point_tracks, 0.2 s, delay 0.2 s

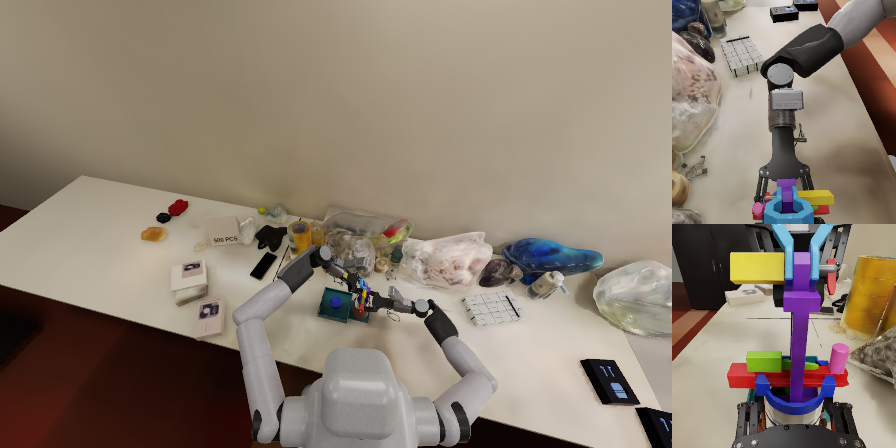R 130 356 1184, -95 -5 30, 24 -73 64, 62. L 114 282 1104, 68 59 43, -25 74 -63, 22. Camera 1269, 2 -65 -76
0: (389.9, 303.7, 1.148)
1: (362.3, 308.4, 1.158)
2: (365.2, 292.2, 1.210)
10: (343.8, 274.6, 1.053)
11: (361.3, 292.9, 1.091)
12: (363.1, 284.3, 1.117)

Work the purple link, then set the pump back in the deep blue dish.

0: (389.9, 303.8, 1.148)
1: (362.5, 307.3, 1.162)
2: (365.0, 293.3, 1.207)
10: (343.3, 278.4, 1.078)
11: (360.6, 295.4, 1.119)
12: (361.9, 288.7, 1.139)
